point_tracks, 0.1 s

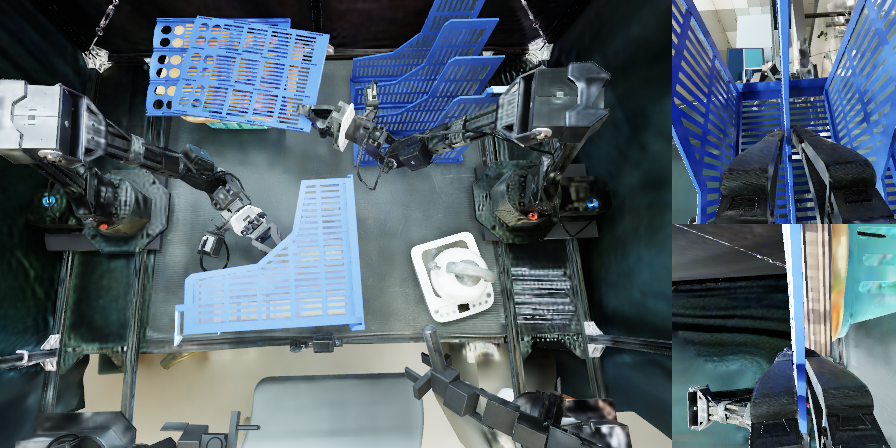R -73 -240 765, -88 -47 10, 0 21 98, 3. L -94 70 699, 66 73 -16, 0 21 98, 3. Camera 862, 1 -22 -98
0: (351.5, 136.2, 0.753)
1: (301.1, 108.2, 0.753)
2: (302.1, 113.7, 0.776)
10: (248.9, 214.7, 0.718)
11: (288.3, 260.5, 0.711)
12: (286.7, 259.2, 0.688)

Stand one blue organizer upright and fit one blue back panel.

0: (351.0, 133.8, 0.755)
1: (301.1, 106.1, 0.758)
2: (302.0, 111.1, 0.777)
10: (248.9, 214.7, 0.718)
11: (288.2, 260.4, 0.709)
12: (286.8, 259.3, 0.690)
